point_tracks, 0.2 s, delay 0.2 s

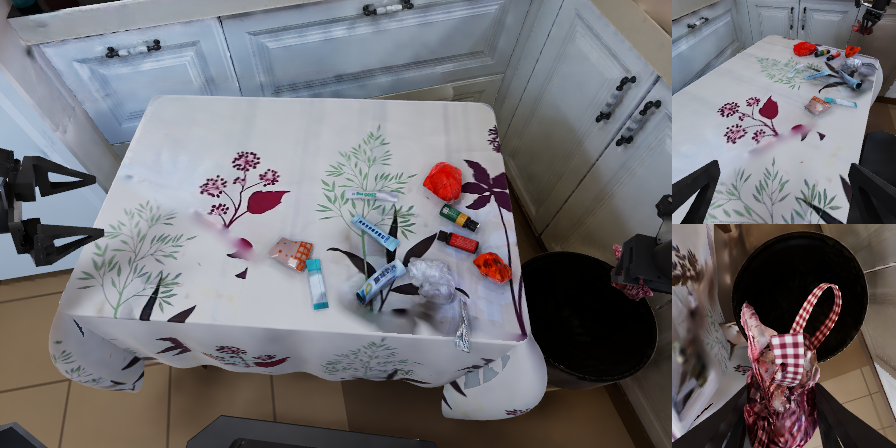R 475 90 664, 2 40 91, 96 24 -13, 48. L -354 -26 600, 85 -11 52, 40 77 -49, 99. Base. Camera 677, -4 -53 -85
0: (690.2, 254.8, 0.554)
1: (610.9, 274.6, 0.668)
2: (656.2, 285.6, 0.659)
10: (-16.6, 213.6, 0.537)
11: (95.2, 238.4, 0.570)
12: (86.3, 176.1, 0.629)
base: (0.000, 0.000, 0.000)

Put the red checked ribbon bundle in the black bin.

0: (689.9, 256.1, 0.556)
1: (622.7, 278.8, 0.667)
2: (644.0, 284.1, 0.663)
10: (-16.5, 213.6, 0.537)
11: (95.2, 238.4, 0.570)
12: (86.4, 176.0, 0.629)
